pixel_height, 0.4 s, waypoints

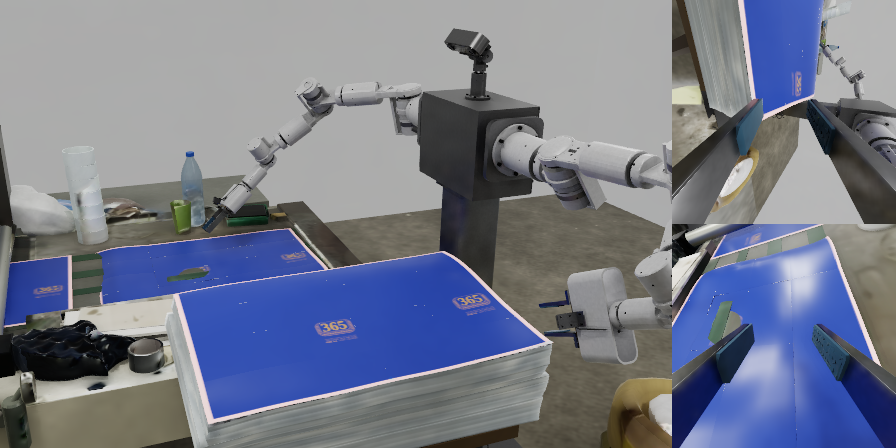R -440 836 2251, -65 64 -40, -34 23 91, 60. L 412 633 1200, -38 46 80, -16 -89 44, 45. Camera 924, 0 34 94, 100 0 0

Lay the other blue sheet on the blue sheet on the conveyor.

R216243108475499495499 L550319290500500499499
